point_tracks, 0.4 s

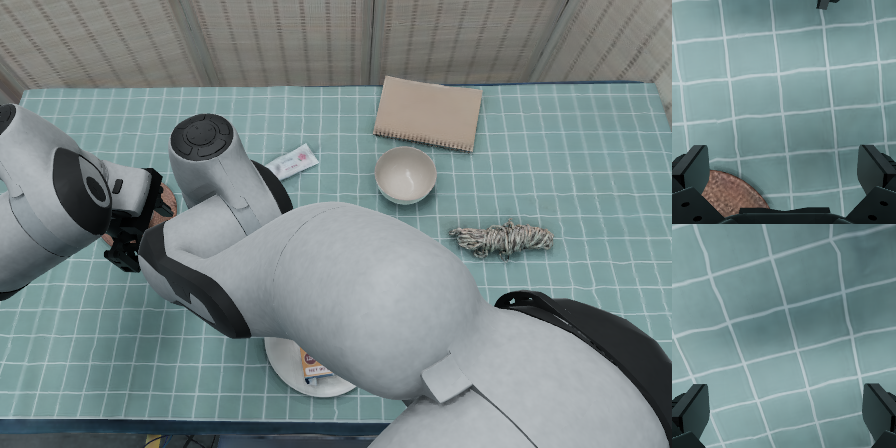R -184 25 832, -11 37 92, -27 88 -39, 85. L -297 24 812, 24 40 88, -12 92 -38, 85. Camera 855, -3 -40 -92
0: (221.9, 211.0, 0.721)
1: (239.8, 212.4, 0.852)
2: (218.2, 266.4, 0.811)
10: (113.5, 208.0, 0.706)
11: (151.7, 268.0, 0.792)
12: (167.8, 210.2, 0.832)

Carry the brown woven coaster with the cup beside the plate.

0: (189.8, 193.8, 0.728)
1: (218.8, 197.9, 0.858)
2: (192.0, 250.0, 0.820)
10: (84.0, 184.1, 0.718)
11: (120.4, 246.6, 0.804)
12: (141.4, 191.3, 0.844)
